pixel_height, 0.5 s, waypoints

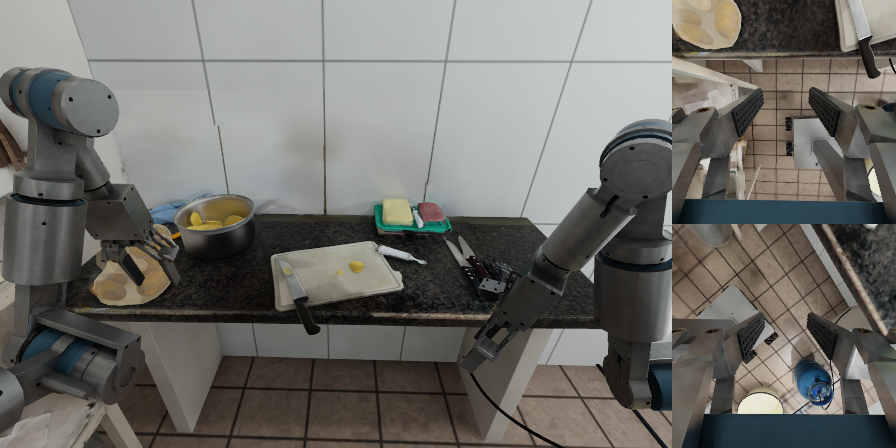R 234 451 359, -16 97 19, 63 -5 77, 57. L -343 398 480, 0 97 25, 100 0 0, 60. Base. Camera 630, 0 50 87, 100 0 0

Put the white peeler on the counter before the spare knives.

R476351179500500500499 L157279232500500500499 B526504500
